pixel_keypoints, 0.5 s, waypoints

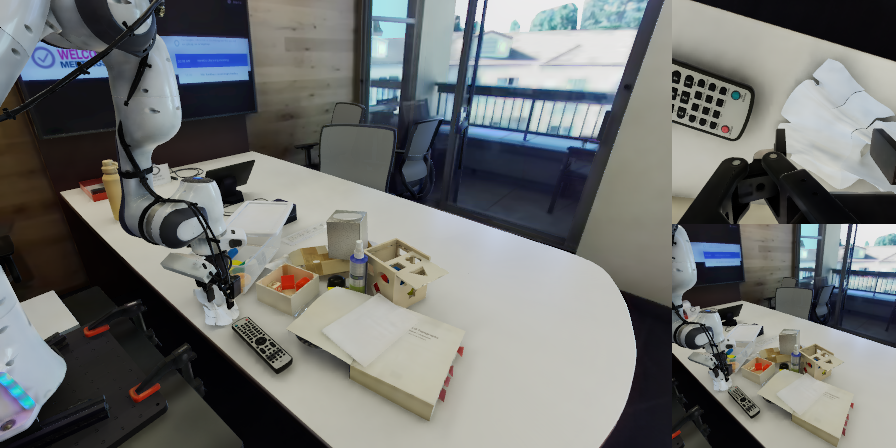R -308 209 930, 0 90 44, -90 -19 40, 64. Camera 645, -1 -90 -43

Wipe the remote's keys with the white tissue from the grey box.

R366499427390571423358556437
